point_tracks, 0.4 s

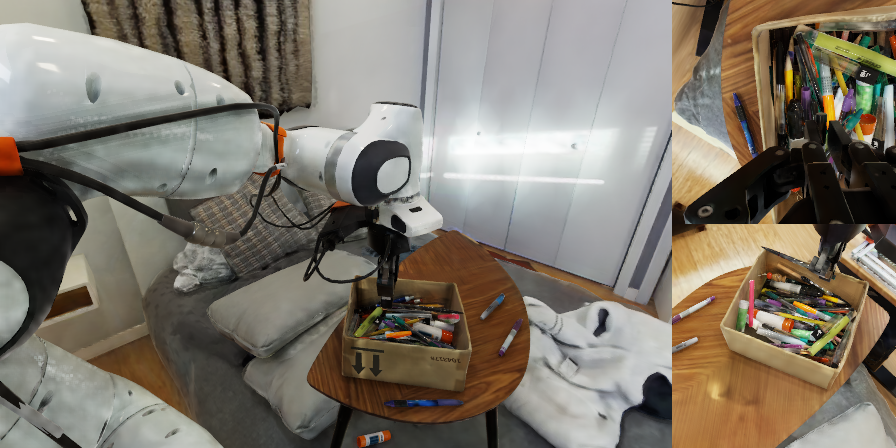R 94 140 651, 2 90 43, 25 -42 88, 8. Camera 586, -3 -89 -45
0: (390.0, 242.4, 0.600)
1: (386.1, 304.1, 0.639)
2: (387.8, 295.0, 0.663)

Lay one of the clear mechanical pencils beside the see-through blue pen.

0: (369.1, 280.0, 0.520)
1: (367.3, 332.5, 0.589)
2: (367.9, 322.4, 0.604)
